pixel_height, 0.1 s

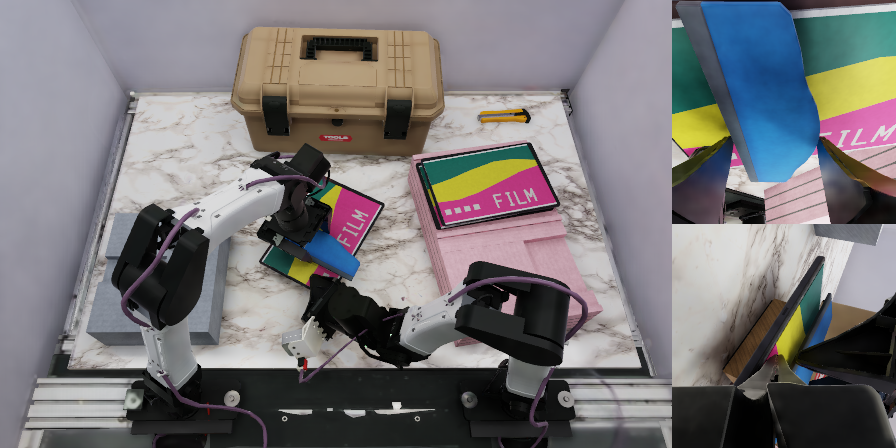R -45 899 369, -72 45 52, -36 -89 27, 0. L -46 882 450, 6 99 12, 48 -13 86, 66. Camera 960, 0 87 49, 100 0 0

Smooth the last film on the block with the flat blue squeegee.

R314283061500500500501 L313239086503499500482
